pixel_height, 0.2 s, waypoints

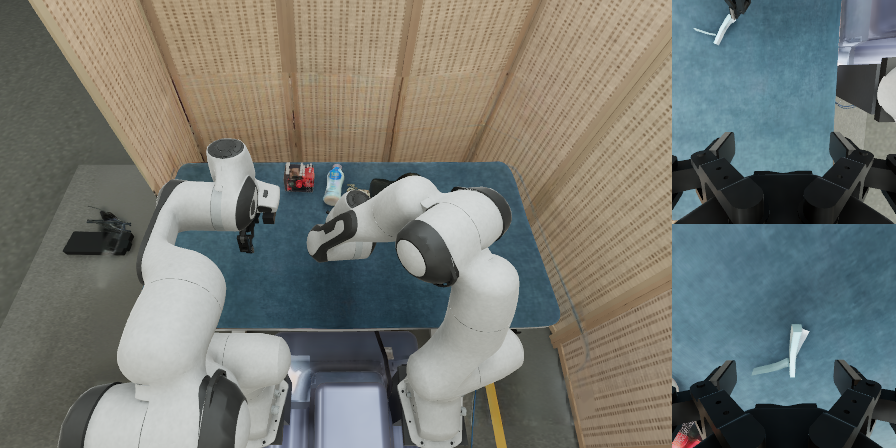R -17 1091 634, -27 95 18, -54 1 -84, 85. L -210 856 510, -2 100 -1, -3 -1 -100, 85. Camera 1176, 1 84 54, 100 -1 0

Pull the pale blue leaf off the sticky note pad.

R322243071500504502500
